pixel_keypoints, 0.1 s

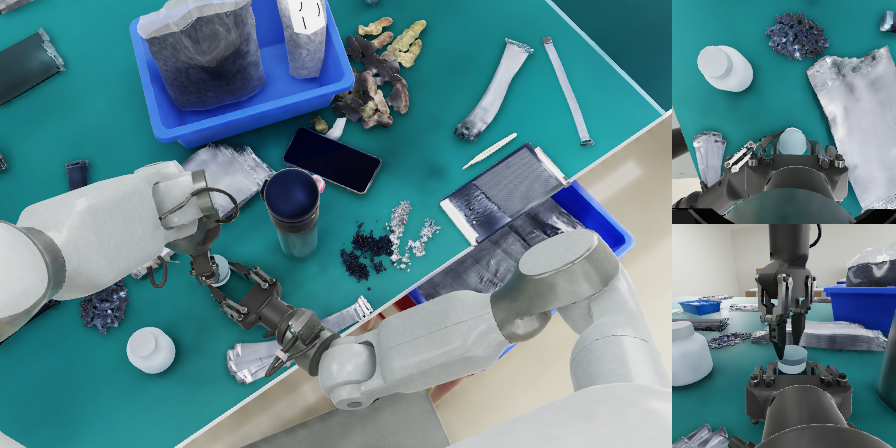R -201 86 1109, -75 -43 51, 62 -72 31, 47. L -211 73 1084, -1 38 92, -29 -88 36, 48. Camera 1064, 0 -38 -92

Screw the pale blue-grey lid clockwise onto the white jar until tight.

R433627501380583508388568496 L364527499373540498381591500
